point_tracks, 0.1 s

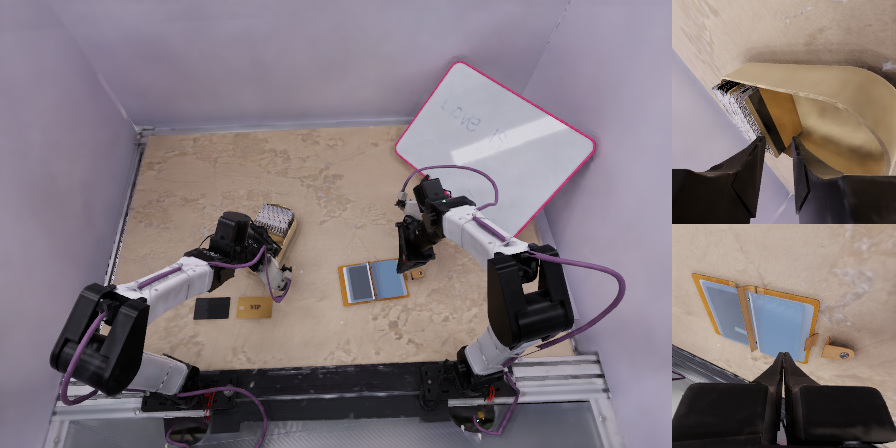R 156 103 947, -37 39 84, 92 4 38, 0. L -186 31 984, 39 -11 92, -51 80 31, 29. Camera 938, -2 -47 -88
0: (428.6, 249.9, 0.846)
1: (396.7, 266.4, 0.943)
2: (403.8, 266.5, 0.951)
10: (231.8, 243.6, 0.874)
11: (257.5, 243.8, 0.992)
12: (266.3, 228.5, 0.977)

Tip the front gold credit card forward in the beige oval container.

0: (428.6, 249.9, 0.846)
1: (396.7, 266.4, 0.943)
2: (403.8, 266.4, 0.951)
10: (230.2, 247.9, 0.873)
11: (256.5, 247.2, 0.989)
12: (264.4, 233.7, 0.976)
